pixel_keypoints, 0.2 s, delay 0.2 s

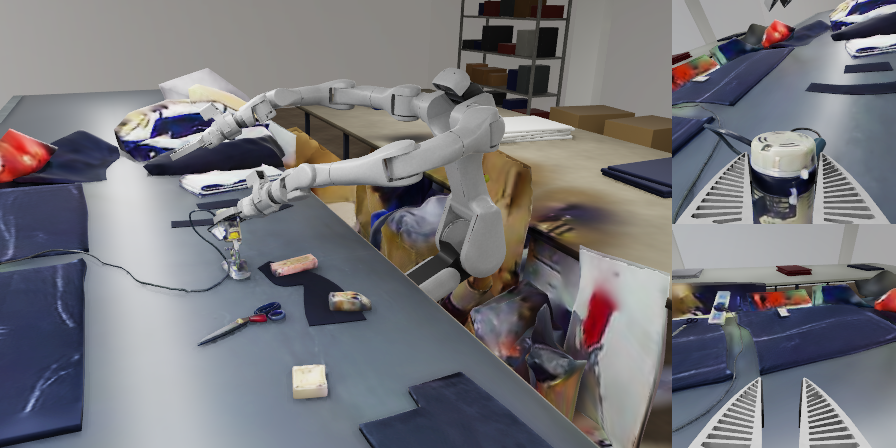R -546 -239 2096, -88 45 11, -5 -34 94, 43. L -339 -14 1924, -68 29 67, 69 -3 72, 77. Camera 812, 0 -94 -34

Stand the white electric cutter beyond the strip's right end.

R372372500340401498344392502 L415481503401497496386498511
